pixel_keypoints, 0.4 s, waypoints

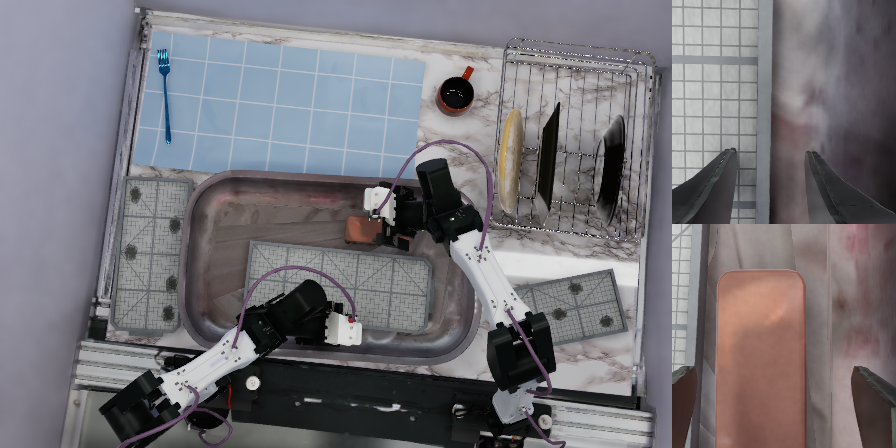R 81 -6 1416, -81 4 58, 6 -99 15, 69. L -12 206 1440, 68 16 71, -7 98 -16, 32. Camera 1505, 0 -14 -99

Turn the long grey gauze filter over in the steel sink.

R593492500539530500541461500 L454642518495670516498627516
